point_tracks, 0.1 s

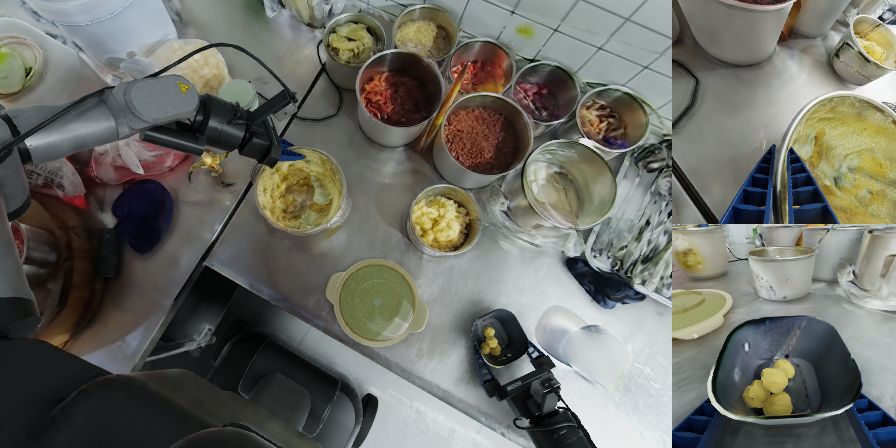R 346 256 788, -36 -76 54, 92 -38 9, 89. L -80 -151 786, 72 12 68, 34 80 -50, 10. Camera 839, 0 -23 -97
0: (532.4, 398.8, 0.723)
1: (473.7, 352.7, 0.783)
2: (518.0, 332.2, 0.792)
10: (249.6, 138.4, 0.704)
11: (300.8, 159.0, 0.778)
12: (296.8, 149.3, 0.793)

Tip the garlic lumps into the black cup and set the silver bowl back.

0: (532.4, 398.7, 0.723)
1: (482.1, 348.8, 0.785)
2: (509.8, 335.9, 0.790)
10: (250.8, 141.0, 0.708)
11: (300.8, 160.4, 0.784)
12: (298.3, 154.0, 0.794)
